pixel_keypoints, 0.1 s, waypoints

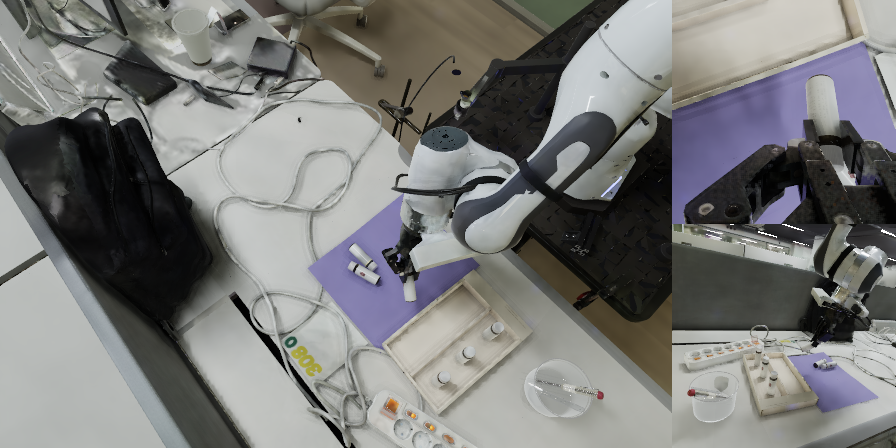R 150 105 956, -5 70 71, -95 19 -25, 23. Camera 1041, 1 -44 -90

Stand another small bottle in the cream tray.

R597558464582594483574598488
